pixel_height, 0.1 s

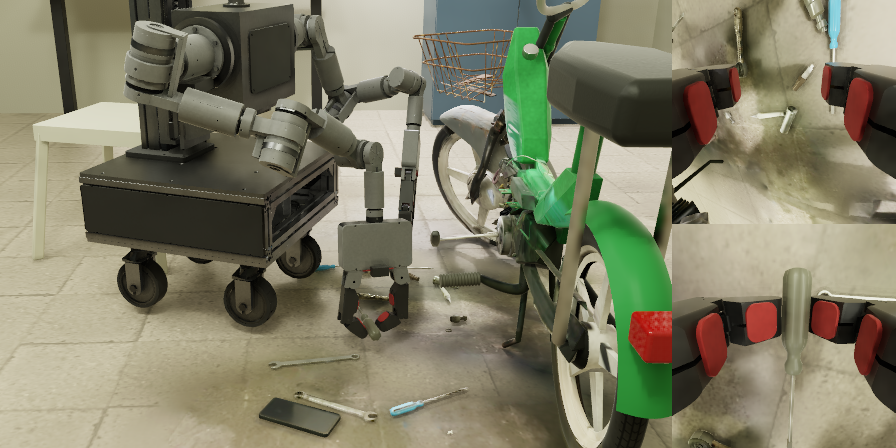R 101 895 1650, 2 98 -17, -97 -2 -24, 3. L 210 787 2121, -9 89 -45, 18 46 87, 106. Camera 945, 0 34 94, 100 0 0

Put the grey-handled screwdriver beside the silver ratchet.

R380334052500500498497 L405228158500500500499
